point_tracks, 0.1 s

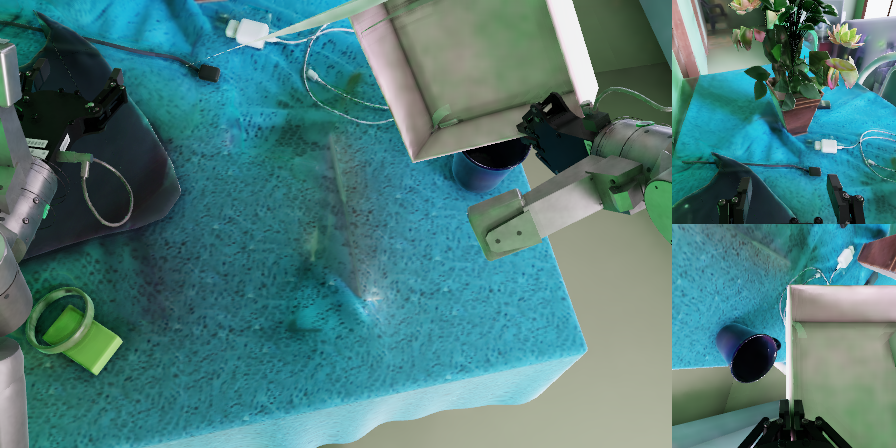R 200 -97 704, -26 -28 92, -42 -83 -37, 3. L -268 -155 706, 11 -77 62, 99 13 0, 70. Camera 852, 5 -39 -92
0: (599.8, 151.3, 0.593)
1: (531.6, 140.4, 0.709)
2: (524.6, 120.8, 0.700)
10: (34.8, 157.5, 0.631)
11: (121.7, 81.3, 0.706)
12: (36.1, 69.9, 0.707)

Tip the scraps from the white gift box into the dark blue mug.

0: (604.9, 148.8, 0.593)
1: (537.0, 134.1, 0.707)
2: (530.9, 117.3, 0.699)
